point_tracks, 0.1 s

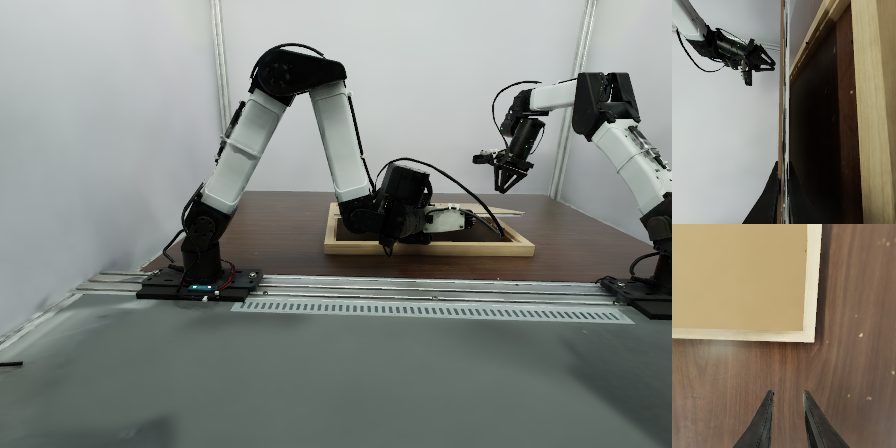R 474 -104 1023, -30 91 29, -1 -31 95, 30. L 199 -19 777, 54 -10 84, 1 99 11, 8. Camera 303, 0 -95 -31
0: (520.2, 147.2, 0.988)
1: (505.3, 189.7, 0.999)
2: (497.4, 186.0, 1.046)
10: (407.1, 220.0, 0.677)
11: (427.2, 221.6, 0.779)
12: (427.4, 208.6, 0.776)

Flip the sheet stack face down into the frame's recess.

0: (520.3, 147.3, 0.988)
1: (505.4, 189.7, 0.999)
2: (497.4, 186.0, 1.046)
10: (406.8, 229.0, 0.676)
11: (426.4, 226.3, 0.778)
12: (426.8, 217.2, 0.775)
